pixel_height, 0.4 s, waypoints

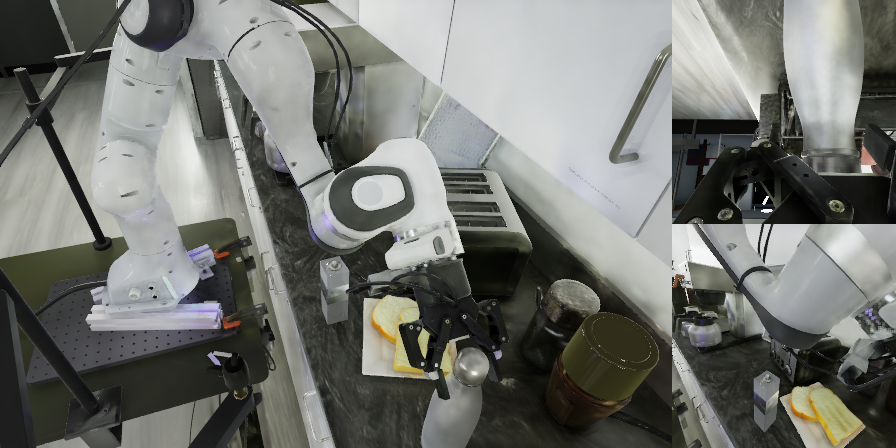R 177 522 282, 24 61 -75, 95 0 31, 73. Camera 737, 0 65 76, 100 0 0

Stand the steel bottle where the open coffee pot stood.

R470386213500500501460
